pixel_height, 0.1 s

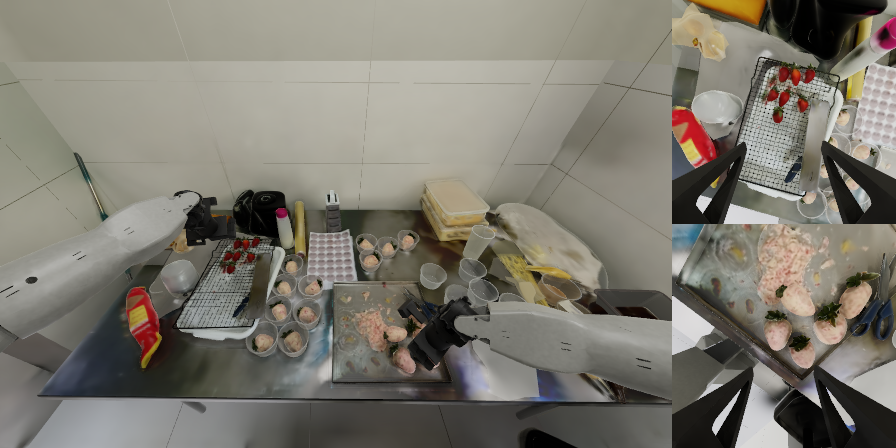R 231 645 252, -12 98 13, 76 1 65, 72. L -384 511 534, -10 91 41, 97 0 25, 89. Base. Camera 780, 0 64 77, 100 0 0

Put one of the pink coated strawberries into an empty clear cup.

R419346125501505497501 L219239269500500500500
